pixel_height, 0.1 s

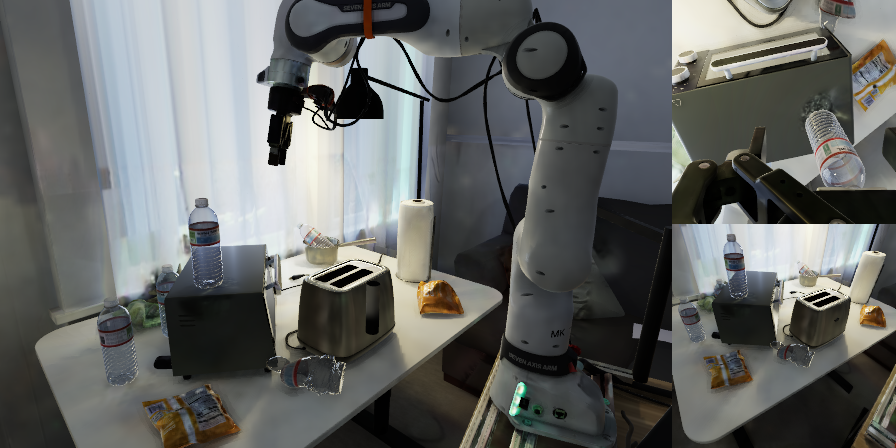R -135 99 885, -18 98 -8, -4 -9 -100, 83. Camera 567, 0 26 97, 100 0 0

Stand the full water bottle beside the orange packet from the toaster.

R237169463505513503499
